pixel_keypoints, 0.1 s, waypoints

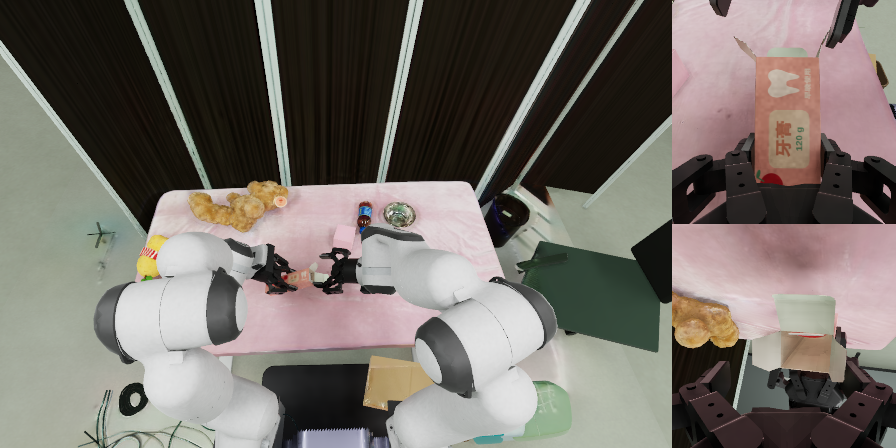R -54 147 1125, -85 5 52, -21 88 -43, 85. L -142 185 1160, 72 38 58, 3 82 -57, 44. Camera 1197, 2 -57 -82

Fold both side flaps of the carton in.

R514560525483546519479586517 L426568500457589510457579490
